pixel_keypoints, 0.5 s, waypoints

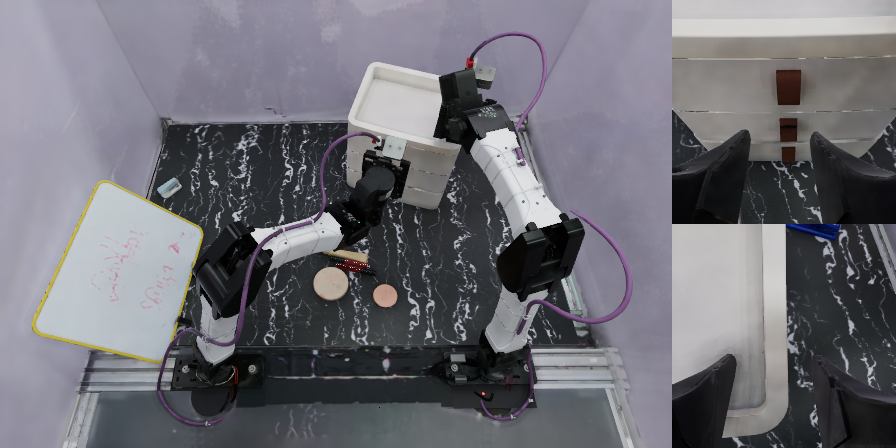R 287 -210 940, 33 -32 89, 93 27 -25, 56. L 123 -133 956, 33 -74 59, 94 29 -17, 47. Camera 975, -1 -50 -87

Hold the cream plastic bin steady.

R624373500610354497640364503 L539470502564422502540411501
